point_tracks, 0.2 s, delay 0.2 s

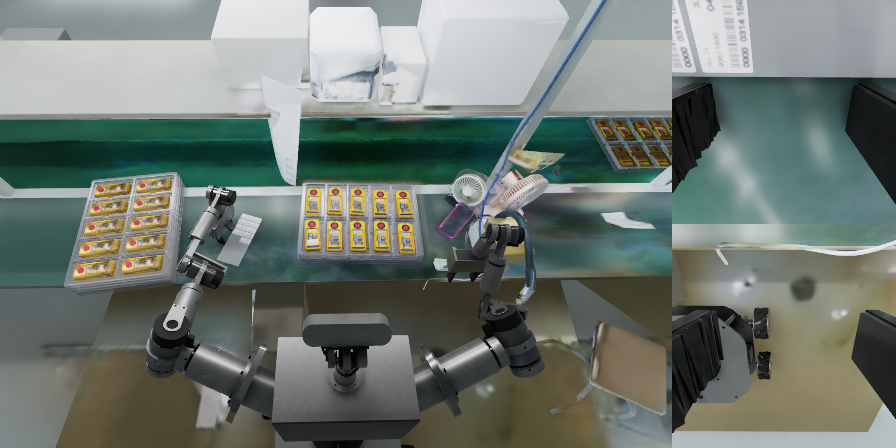R 447 189 1284, -1 56 83, 100 -1 3, 72. L -462 39 1504, -9 51 86, -30 81 -51, 72. Camera 1315, 1 -53 -85
0: (472.2, 261.0, 1.185)
1: (448.5, 277.2, 1.283)
2: (473.9, 276.8, 1.285)
10: (220.4, 218.4, 1.401)
11: (220.5, 242.5, 1.481)
12: (230.5, 224.5, 1.528)

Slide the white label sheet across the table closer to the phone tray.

0: (472.7, 260.3, 1.186)
1: (448.9, 276.5, 1.284)
2: (474.4, 276.1, 1.286)
10: (225.6, 219.4, 1.399)
11: (225.1, 243.2, 1.479)
12: (235.9, 225.5, 1.525)
